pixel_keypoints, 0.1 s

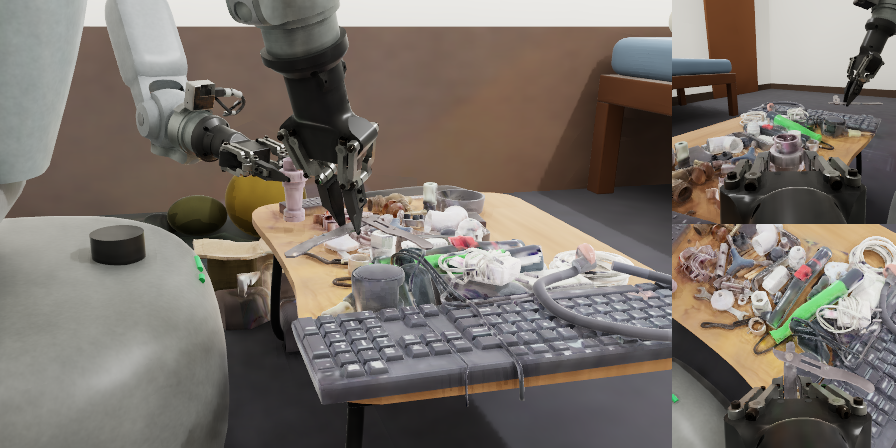R 13 -1 663, 20 79 58, 81 20 -56, 16. L -57 -67 934, 73 36 -58, -67 21 -71, 38. Camera 289, 0 -96 -29

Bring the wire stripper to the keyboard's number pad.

R486360448507525445524532456 L403396502446439507470431498
